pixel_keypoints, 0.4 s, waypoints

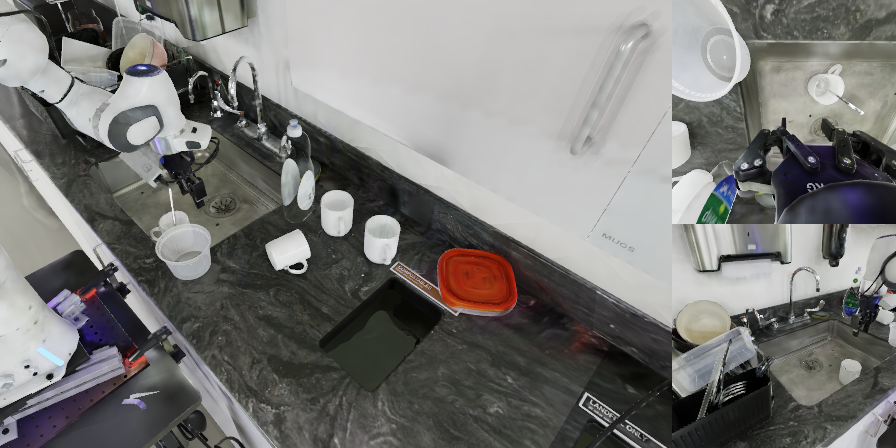R -361 -66 1081, 3 68 74, -71 -51 49, 60. Camera 924, 1 -70 -71

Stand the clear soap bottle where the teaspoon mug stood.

R377335379404410394386391395
